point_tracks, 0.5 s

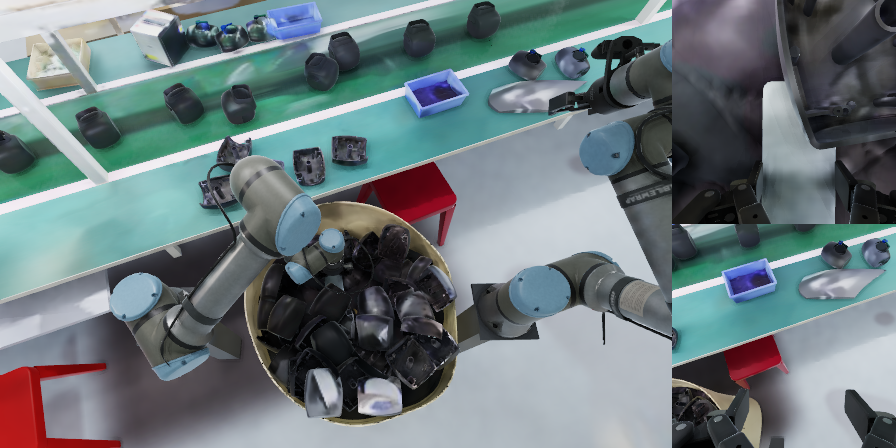R 539 -261 874, -1 -4 100, 100 -1 0, 88. L -10 198 1402, 2 47 88, 99 -11 4, 66. Camera 1098, 0 -43 -90
0: (606.8, 95.4, 0.754)
1: (546.2, 111.4, 0.874)
2: (592.6, 110.9, 0.875)
10: (332.5, 265.3, 1.296)
11: (344.9, 276.2, 1.403)
12: (321.8, 278.8, 1.400)

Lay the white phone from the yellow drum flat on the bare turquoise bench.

10: (329.4, 267.1, 1.289)
11: (336.6, 277.4, 1.397)
12: (324.7, 280.9, 1.392)
